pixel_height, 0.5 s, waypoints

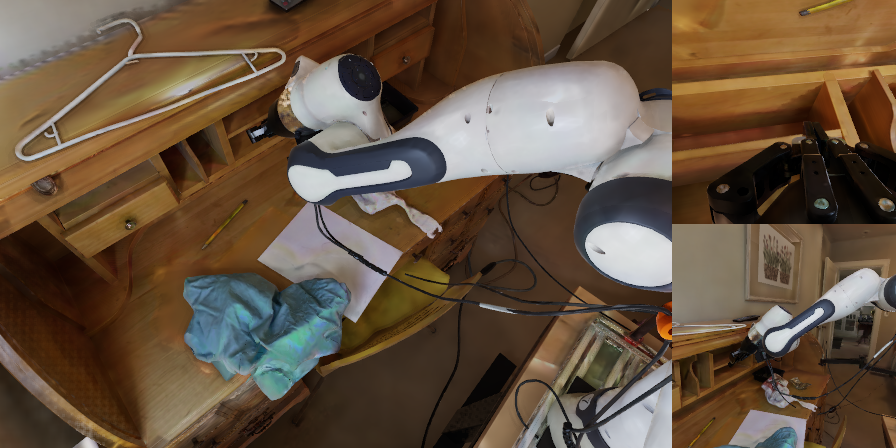R -157 624 598, -55 73 40, -71 -16 -68, 0. Camera 1054, 0 86 52, 100 0 0

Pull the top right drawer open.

R348088475482491484500
